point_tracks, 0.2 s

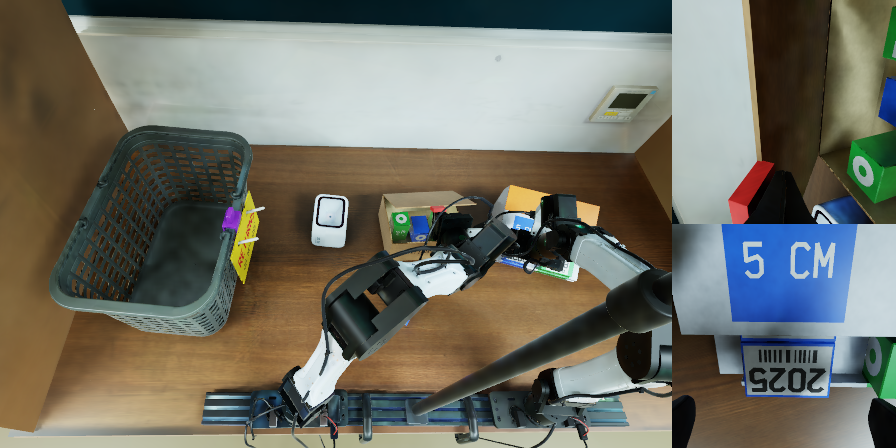R 460 70 977, 7 17 98, 96 25 -11, 89. L 235 -24 918, -13 -60 79, -2 80 60, 0. Camera 940, 4 -54 -84
0: (546.2, 247.5, 0.859)
1: (501.7, 247.1, 0.983)
2: (546.8, 258.5, 0.971)
10: (458.0, 247.2, 0.823)
11: (437.7, 217.2, 0.924)
12: (439.2, 210.1, 0.912)

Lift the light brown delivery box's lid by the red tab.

0: (546.2, 247.4, 0.859)
1: (501.7, 247.1, 0.983)
2: (546.8, 258.5, 0.971)
10: (456.1, 219.7, 0.811)
11: (437.8, 192.0, 0.912)
12: (439.3, 184.5, 0.900)
